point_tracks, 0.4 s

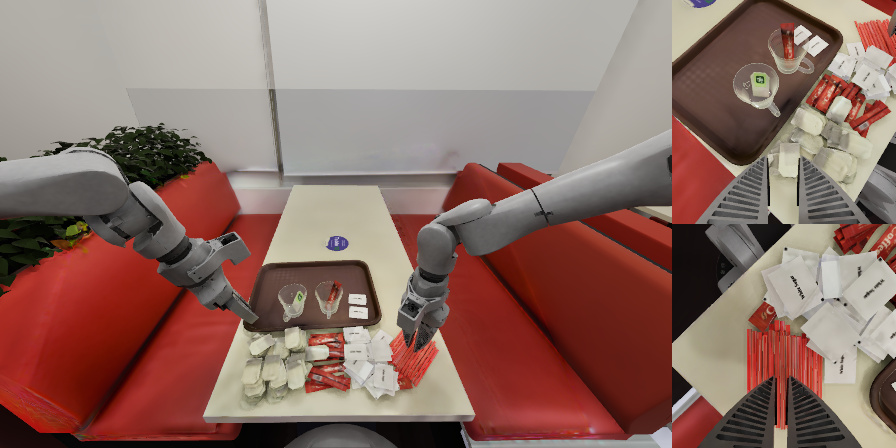R 200 312 638, 0 87 50, -74 -34 58, 11. L -211 213 594, 28 69 67, 64 38 -66, 33. Base. Camera 637, 1 -87 -50
0: (421.5, 312.9, 0.578)
1: (418.9, 348.4, 0.629)
2: (407.8, 340.8, 0.648)
10: (218.7, 286.7, 0.513)
11: (253.0, 319.5, 0.576)
12: (244.1, 305.9, 0.611)
base: (0.000, 0.000, 0.000)

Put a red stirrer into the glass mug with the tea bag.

0: (421.1, 315.3, 0.580)
1: (418.5, 350.6, 0.631)
2: (407.1, 342.6, 0.650)
10: (218.4, 285.5, 0.514)
11: (252.6, 318.3, 0.578)
12: (243.6, 304.6, 0.613)
base: (0.000, 0.000, 0.001)
